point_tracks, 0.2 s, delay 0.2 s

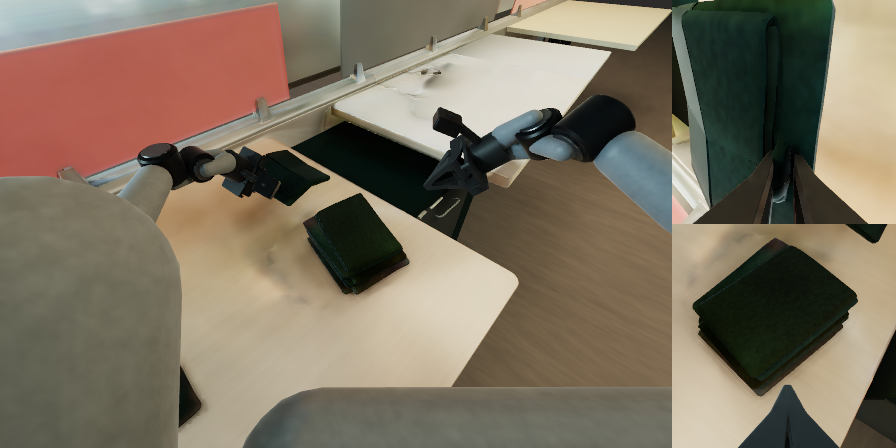R 179 -74 570, -67 40 62, 23 -69 69, 0. L -168 -95 734, 43 23 87, -50 87 2, 11. Base. Camera 546, -2 -71 -70
0: (493.9, 150.0, 0.495)
1: (430.4, 188.1, 0.563)
2: (430.6, 181.8, 0.577)
10: (230.8, 165.1, 0.629)
11: (263.9, 190.3, 0.734)
12: (270.2, 179.3, 0.733)
base: (0.000, 0.000, 0.000)

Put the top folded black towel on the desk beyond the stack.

10: (222.2, 186.2, 0.635)
11: (257.9, 205.9, 0.740)
12: (261.8, 198.8, 0.739)
